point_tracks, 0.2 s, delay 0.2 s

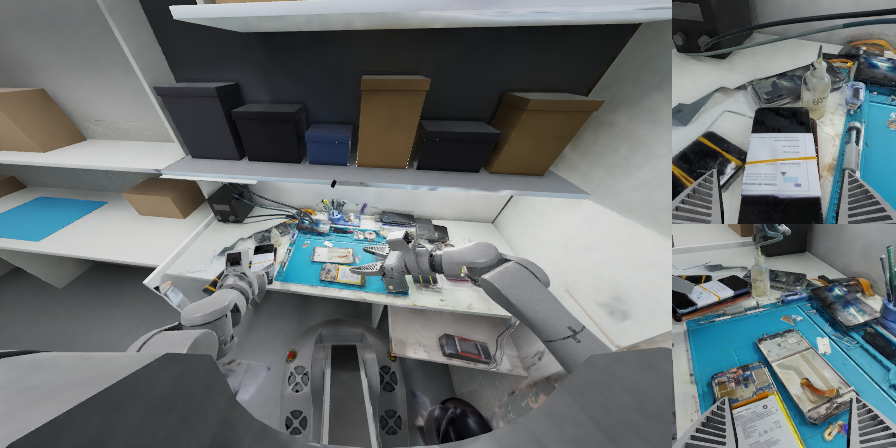R 82 122 646, -70 11 71, 53 -59 61, 90. L -263 145 633, -18 -6 98, 98 -10 17, 93. Base. Camera 590, -1 -75 -66
0: (391.6, 260.6, 0.561)
1: (352.2, 271.5, 0.612)
2: (366.8, 248.9, 0.679)
10: (247.8, 279.6, 0.515)
11: (275.3, 264.9, 0.643)
12: (239.9, 269.5, 0.623)
base: (0.000, 0.000, 0.000)

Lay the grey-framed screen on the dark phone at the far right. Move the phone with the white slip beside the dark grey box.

0: (375.4, 253.8, 0.607)
1: (341.4, 272.5, 0.637)
2: (350.0, 248.6, 0.716)
10: (247.8, 279.7, 0.515)
11: (275.5, 265.0, 0.643)
12: (239.7, 269.6, 0.623)
